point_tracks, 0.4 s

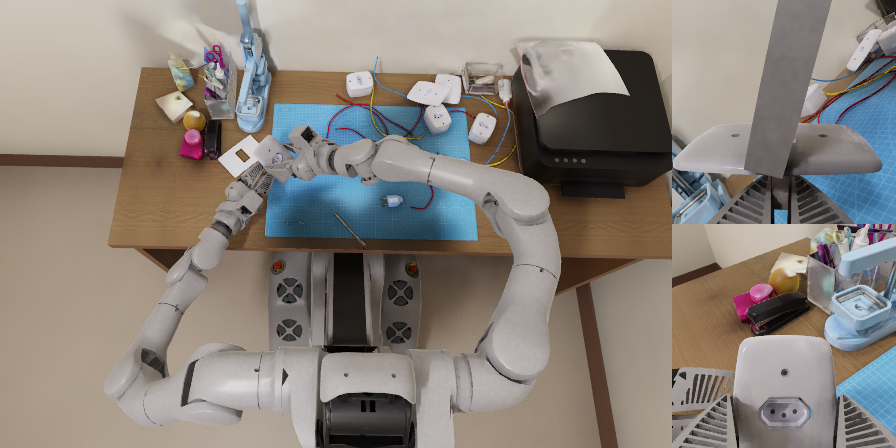R -156 -179 1255, -66 -13 74, 56 -74 37, 79. L -182 -175 1300, 45 -77 45, 67 63 40, 12. Camera 1252, 2 -34 -94
0: (305.6, 158.8, 1.166)
1: (267.3, 170.6, 1.236)
2: (289.3, 145.4, 1.273)
10: (248.4, 193.3, 1.246)
11: (275.4, 165.6, 1.306)
12: (267.2, 157.9, 1.294)

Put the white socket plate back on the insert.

0: (304.8, 159.6, 1.172)
1: (266.9, 171.2, 1.242)
2: (288.4, 146.5, 1.278)
10: (248.5, 193.4, 1.246)
11: (273.9, 164.2, 1.304)
12: (268.7, 159.4, 1.296)
